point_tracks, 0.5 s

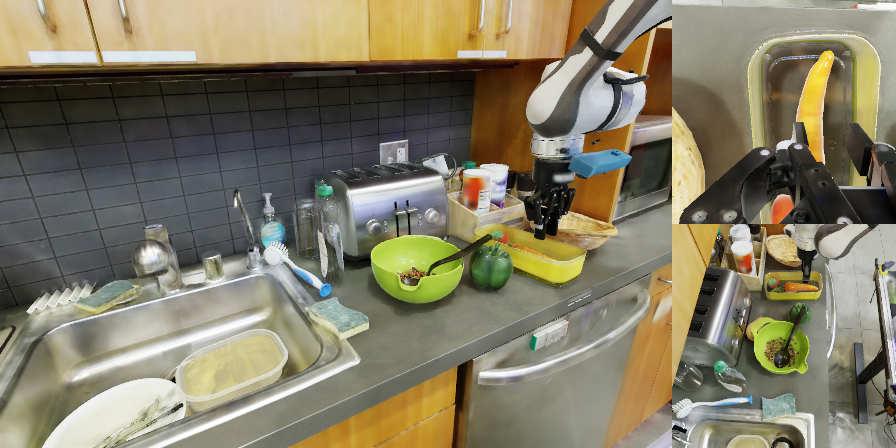R 463 18 757, 8 94 33, -89 22 -40, 35. Camera 403, -6 -94 -34
0: (552.6, 178.5, 0.718)
1: (553.7, 229.3, 0.768)
2: (537.6, 235.0, 0.746)

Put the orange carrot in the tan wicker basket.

0: (553.0, 177.1, 0.722)
1: (552.9, 227.6, 0.774)
2: (536.9, 233.0, 0.752)
